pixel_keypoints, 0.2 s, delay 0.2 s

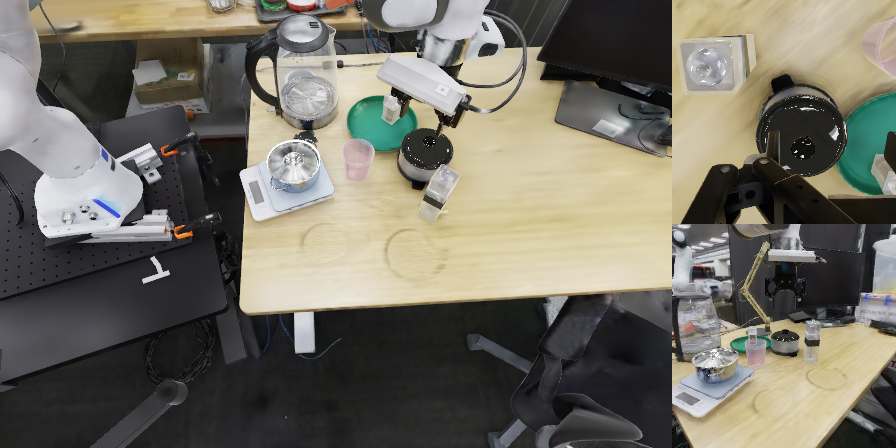R 168 -199 733, 0 45 89, -80 -54 27, 78. Camera 760, 0 -45 -89

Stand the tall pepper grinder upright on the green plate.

R625309446629399454583364454
